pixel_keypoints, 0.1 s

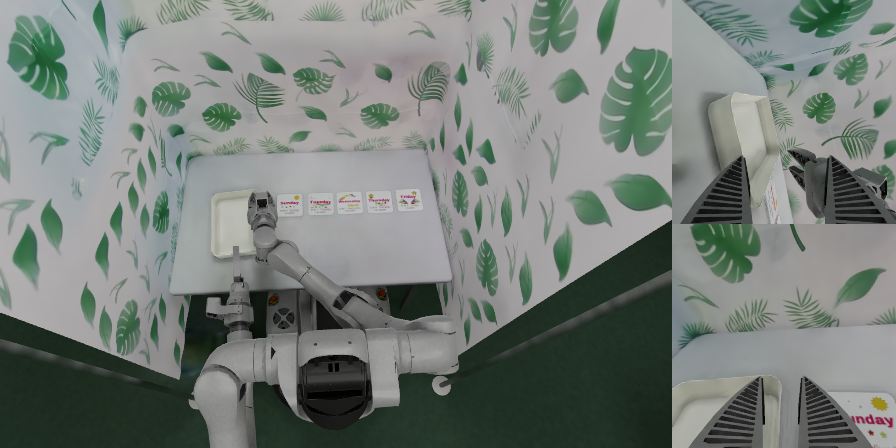R -280 -105 1485, -20 -53 82, 98 -8 19, 41. L -335 112 1344, -17 -82 55, 19 -57 -80, 88. Camera 1351, 1 -47 -88

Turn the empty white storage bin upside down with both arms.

R422483500411459499430457501 L402599500401539504401561498
